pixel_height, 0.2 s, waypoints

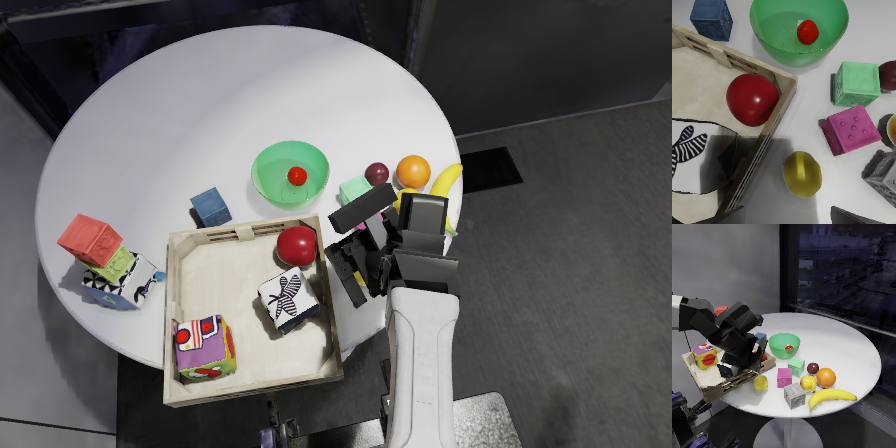R 50 650 268, -38 76 52, 81 0 58, 74. Camera 766, 0 88 48, 100 0 0

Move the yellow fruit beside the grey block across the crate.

R371274098497496500500
